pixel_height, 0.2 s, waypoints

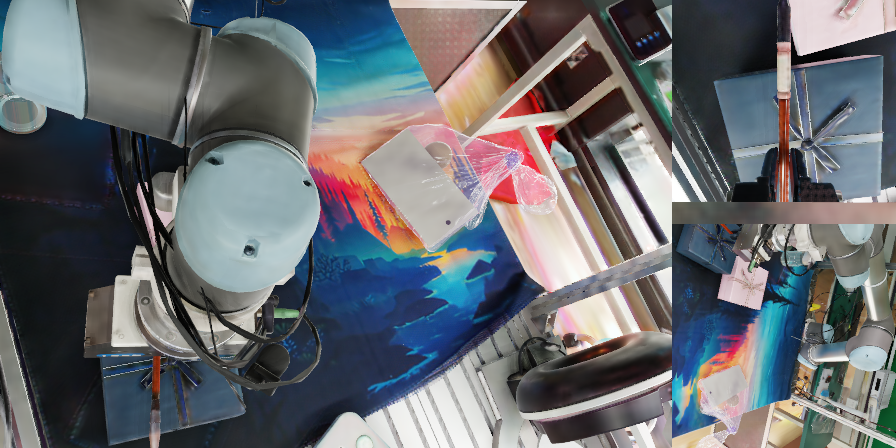R 59 637 142, 0 100 0, 99 0 11, 8. Camera 761, 35 83 43, 92 -39 0

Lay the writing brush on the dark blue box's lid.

R126363120500502500492
